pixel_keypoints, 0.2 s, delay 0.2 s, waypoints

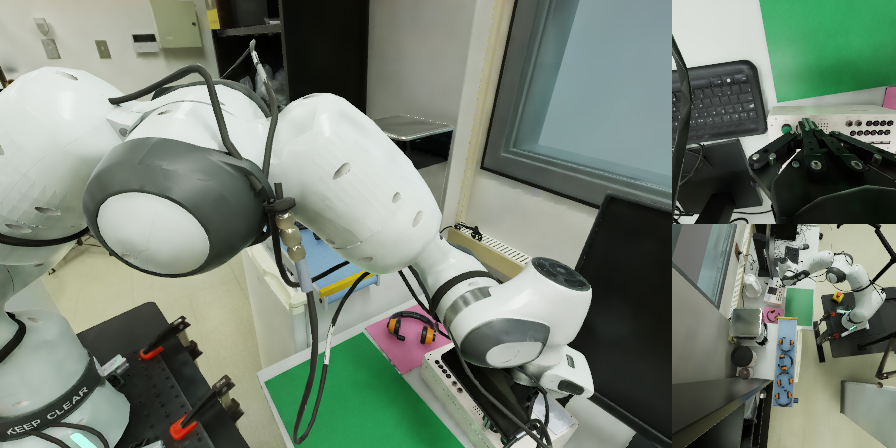R 279 354 590, 0 86 51, -39 -47 79, 0. Camera 697, -1 -87 -50

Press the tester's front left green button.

R678727496666801490655781498
